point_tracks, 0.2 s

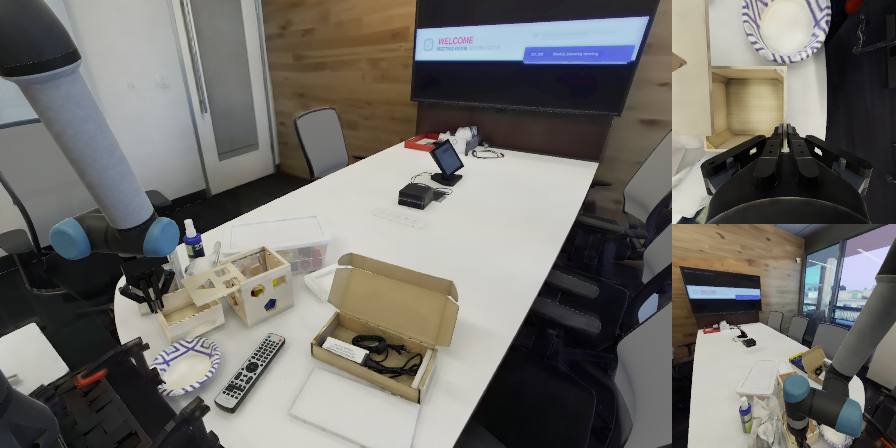R -455 205 875, 9 92 38, -76 31 -57, 5. Camera 650, -2 -89 -46
0: (141.5, 263.3, 0.830)
1: (161.1, 302.8, 0.882)
2: (150.5, 307.3, 0.868)

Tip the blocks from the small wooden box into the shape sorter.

0: (143.5, 265.1, 0.835)
1: (162.0, 304.6, 0.887)
2: (153.7, 308.2, 0.875)
